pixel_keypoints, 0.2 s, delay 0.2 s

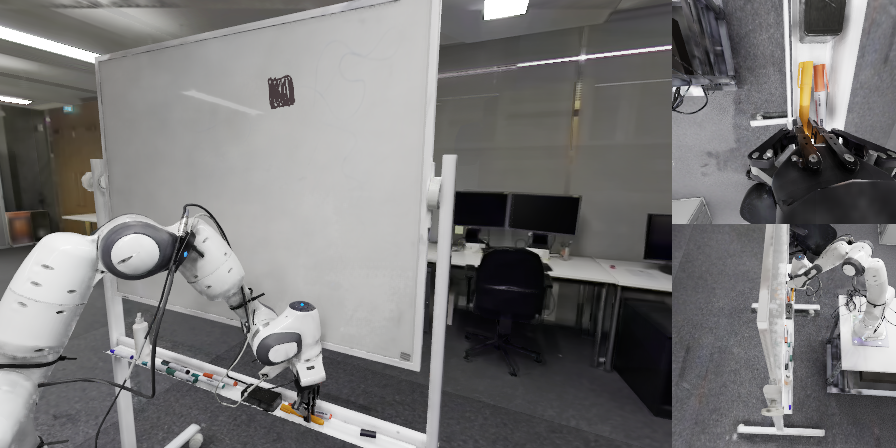R -75 539 928, 3 97 25, 45 -24 86, 14. Camera 705, 1 -99 -16

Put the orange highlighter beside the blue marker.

R436702536437759540441752527
